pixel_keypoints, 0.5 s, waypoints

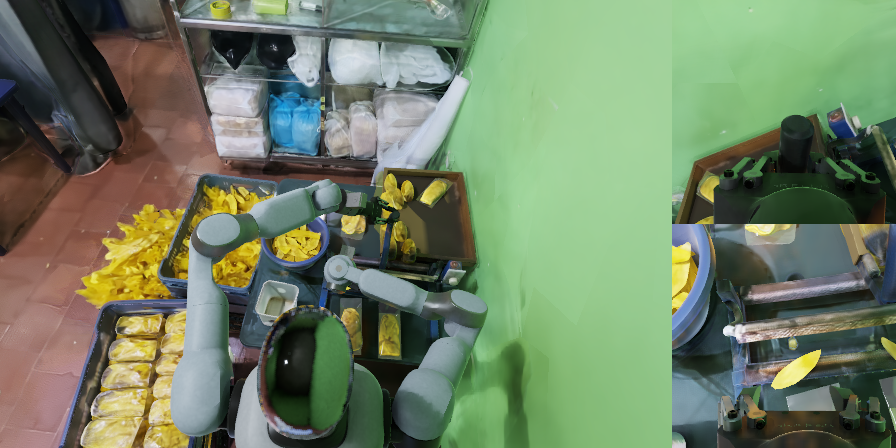R 30 218 1358, 6 28 96, 96 24 -13, 72. L 205 -23 1264, 80 19 57, -15 98 -12, 29. Camera 1387, 3 -56 -83

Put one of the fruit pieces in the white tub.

R509587558500590552520597554 L533478500559493502560484499
